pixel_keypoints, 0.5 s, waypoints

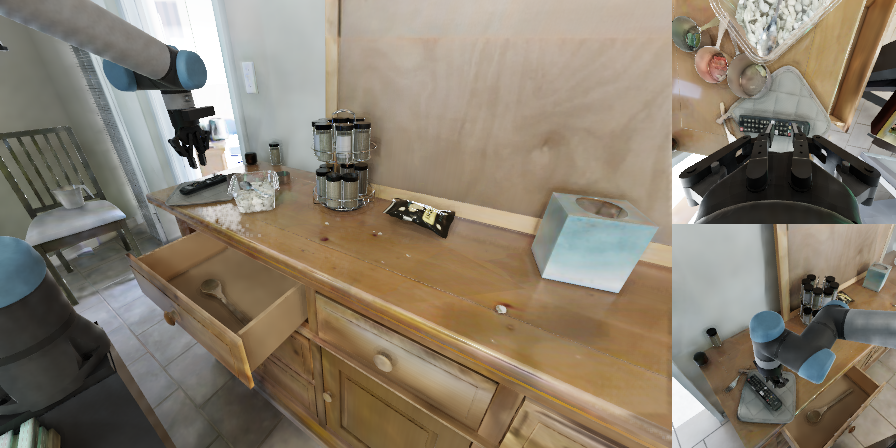R -434 -197 852, 4 86 51, -40 48 -78, 28. Camera 337, -2 -88 -48

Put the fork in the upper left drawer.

R382349679394396665384402661
